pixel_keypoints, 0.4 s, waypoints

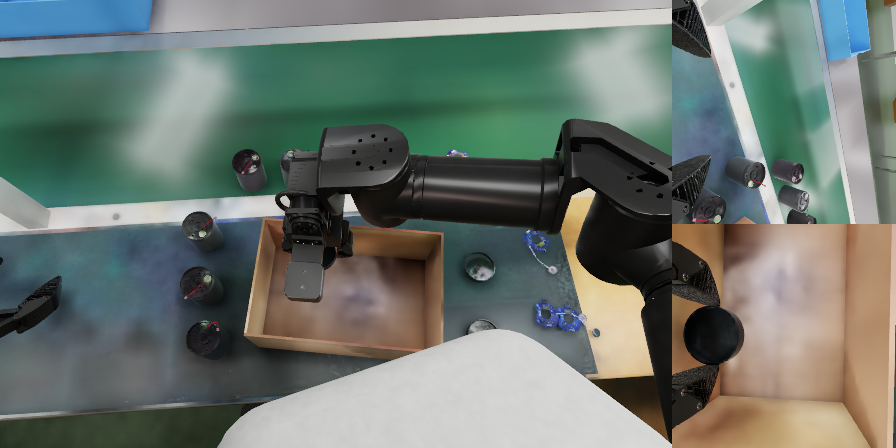R -29 51 790, 1 37 93, -100 -8 4, 59. L -448 62 668, 21 -48 85, 96 27 -9, 92. Camera 861, 0 -38 -93

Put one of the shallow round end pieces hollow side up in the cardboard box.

R481519557503556550464550549
